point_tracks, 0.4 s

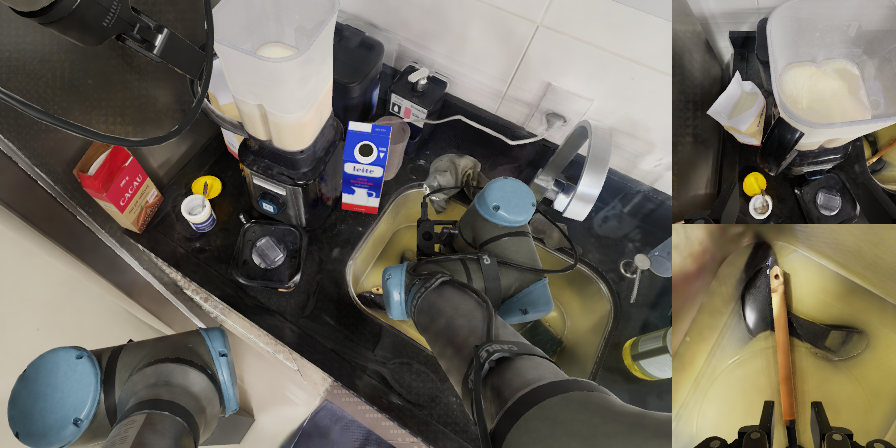R 211 104 875, -11 43 90, 9 -89 44, 29. L -183 -191 496, 27 3 96, 83 49 -25, 88. Camera 939, 0 -45 -89
0: (461.6, 253.2, 0.768)
1: (440.1, 286.6, 0.864)
2: (439.6, 263.7, 0.886)
10: (92.2, 3.6, 0.380)
11: (212.6, 77.3, 0.483)
12: (143.2, 40.4, 0.509)

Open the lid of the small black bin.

0: (452.1, 226.4, 0.708)
1: (417.6, 259.1, 0.807)
2: (424.6, 236.6, 0.827)
